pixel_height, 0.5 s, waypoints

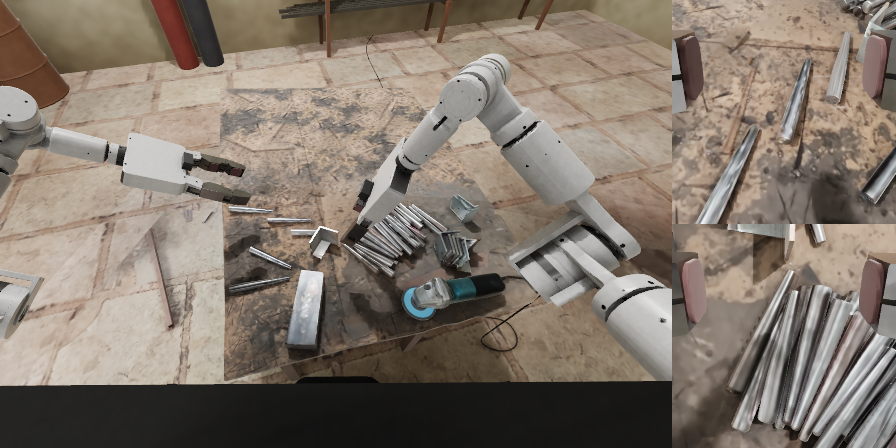R 47 658 481, -32 93 17, 36 -5 93, 101. L -273 615 592, 78 57 24, 29 1 -96, 102. Base. Camera 812, 0 81 59, 100 0 0

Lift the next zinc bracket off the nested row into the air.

R419229156498487502501 L243184196500500500500 B500500500
